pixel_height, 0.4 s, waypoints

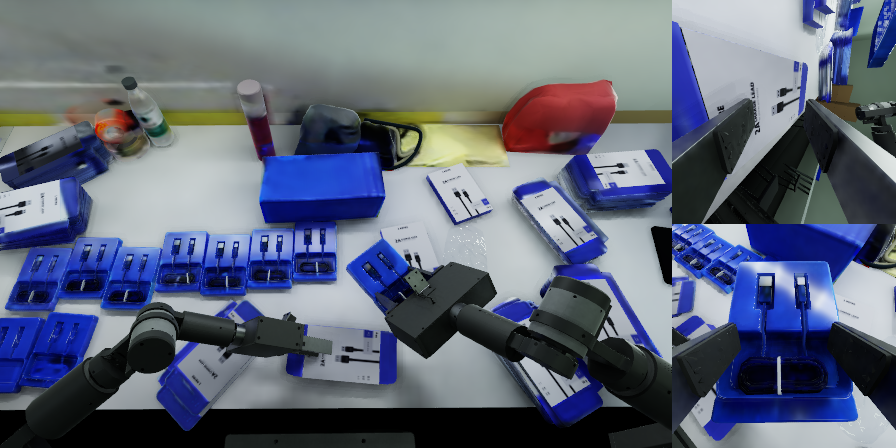R 118 661 216, -41 75 53, 78 -1 62, 74. L -32 745 117, 84 53 -5, 53 -84 -4, 41. Camera 800, 0 89 47, 100 0 0

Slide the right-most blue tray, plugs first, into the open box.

R414289159498468500507 L319348055500500500499
